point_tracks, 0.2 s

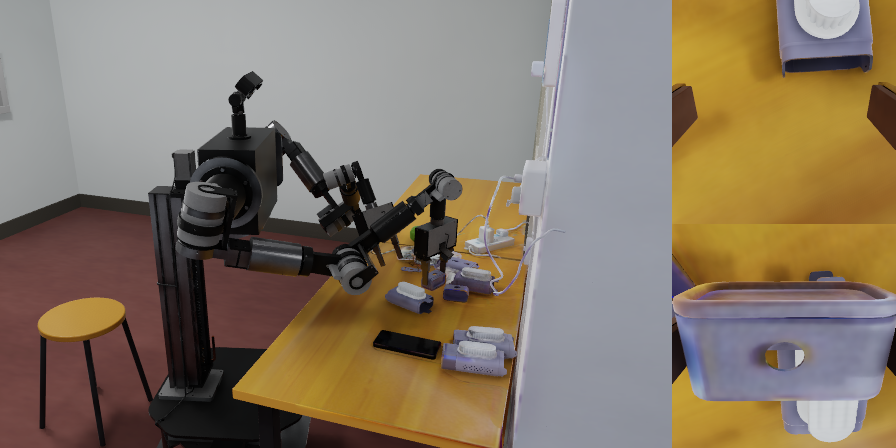R 284 152 1730, 1 94 34, -72 24 -65, 73. L 169 106 1840, 35 94 -4, -72 24 -65, 74. Base. Camera 839, 0 -94 -34
0: (436.1, 237.8, 1.688)
1: (443.7, 271.6, 1.760)
2: (423.9, 281.3, 1.699)
10: (377.2, 221.9, 1.844)
11: (380.6, 262.7, 1.809)
12: (400.8, 254.2, 1.870)
base: (0.000, 0.000, 0.000)

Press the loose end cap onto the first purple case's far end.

0: (436.2, 237.9, 1.688)
1: (439.5, 273.8, 1.747)
2: (428.4, 279.2, 1.713)
base: (0.000, -0.010, 0.006)
